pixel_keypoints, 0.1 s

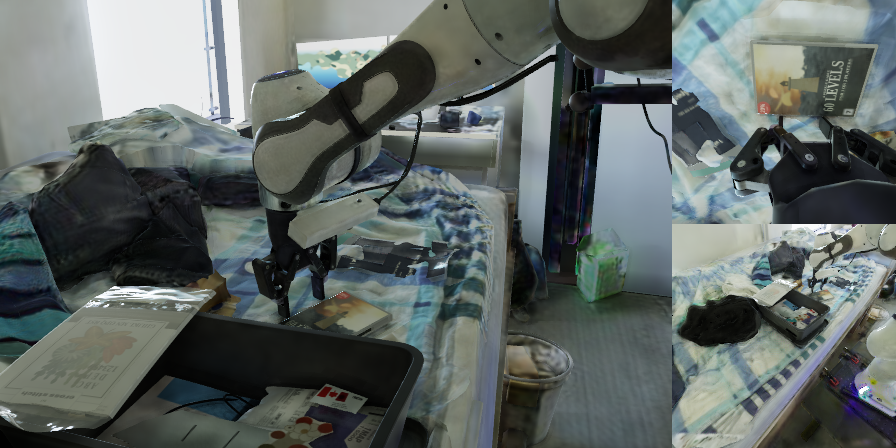R -52 119 973, 7 92 40, -74 32 -60, 63. Camera 521, 0 -93 -36

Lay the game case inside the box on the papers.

R453526509482614511437648509
